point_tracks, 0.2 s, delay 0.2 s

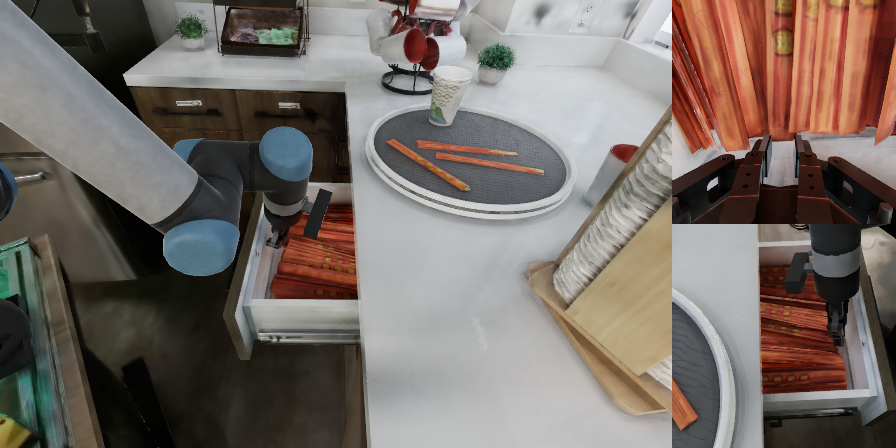R -118 23 721, -17 44 88, -28 84 -48, 20. Camera 407, 3 -73 -69
0: (284.1, 207.9, 0.615)
1: (285.5, 226.8, 0.730)
2: (279.2, 242.1, 0.711)

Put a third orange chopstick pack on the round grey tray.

0: (288.6, 196.4, 0.597)
1: (283.4, 219.5, 0.707)
2: (279.9, 227.2, 0.697)
